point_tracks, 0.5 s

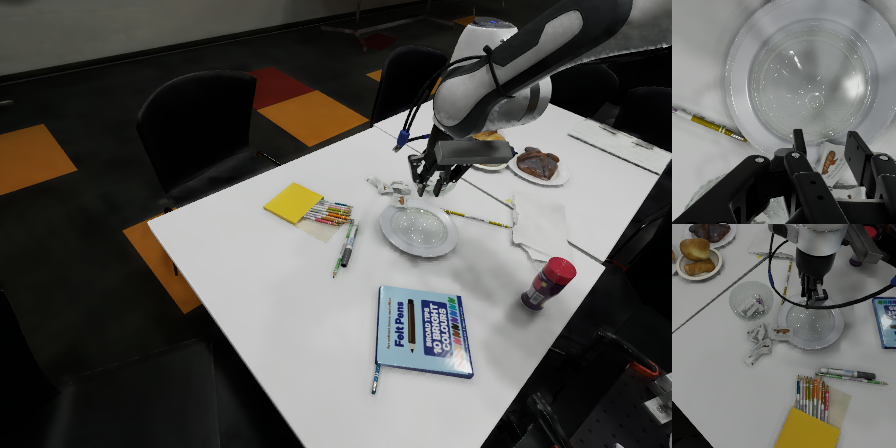R 210 -75 797, -10 69 72, -99 1 -15, 35. Camera 603, 9 -70 -71
0: (446.0, 145.6, 0.711)
1: (440.5, 190.8, 0.801)
2: (417.2, 190.7, 0.792)

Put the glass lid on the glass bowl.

0: (445.3, 146.0, 0.704)
1: (441.0, 192.0, 0.793)
2: (417.4, 191.8, 0.786)
